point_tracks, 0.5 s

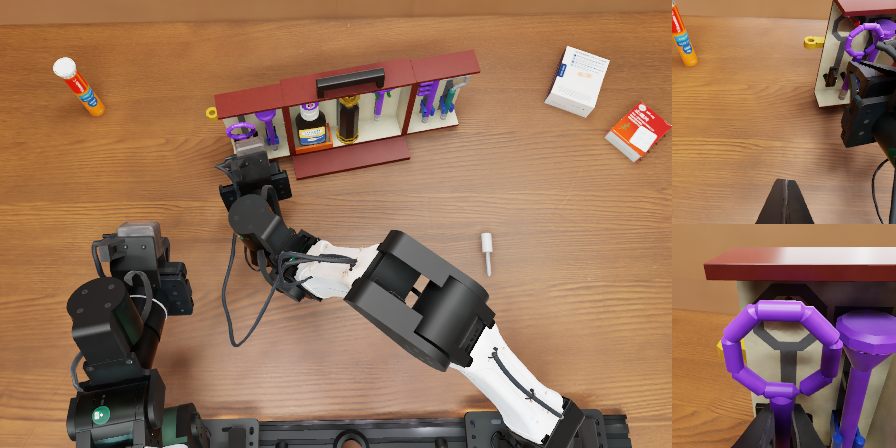R -141 -120 892, -26 -87 42, 97 -25 9, 10. L -229 31 753, -1 -67 75, 100 -3 -2, 0. Camera 919, 0 -32 -95
0: (261.4, 213.1, 0.841)
1: (236.5, 149.5, 0.890)
2: (255.2, 145.0, 0.893)
10: (140.0, 319.2, 0.663)
11: (170.1, 247.3, 0.752)
12: (155.0, 247.7, 0.753)

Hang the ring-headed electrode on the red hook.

0: (261.7, 203.5, 0.850)
1: (238.8, 141.3, 0.901)
2: (251.0, 138.1, 0.903)
10: (140.1, 319.3, 0.663)
11: (170.1, 247.4, 0.753)
12: (155.1, 247.8, 0.753)
